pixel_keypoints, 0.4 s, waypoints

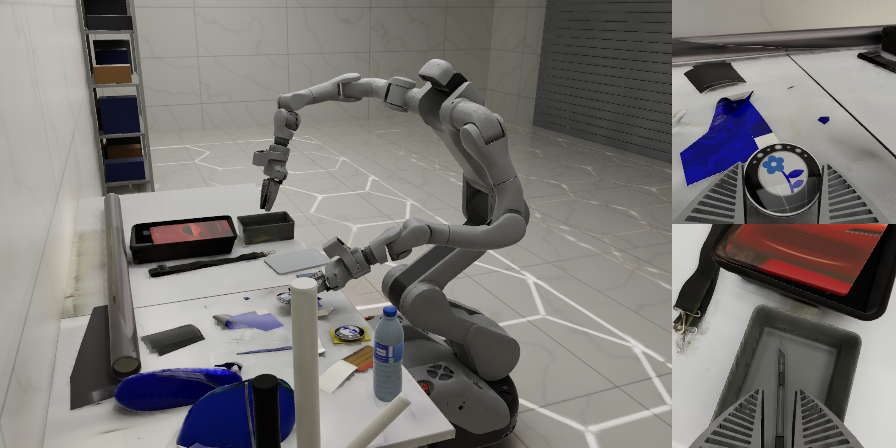R -266 -66 2240, -25 96 15, -60 -27 75, 27. L -124 206 1726, -88 46 14, -3 -35 94, 67. Camera 831, 0 -94 -34

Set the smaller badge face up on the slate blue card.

R437426499433476497426470501 L493575497458594495457613500
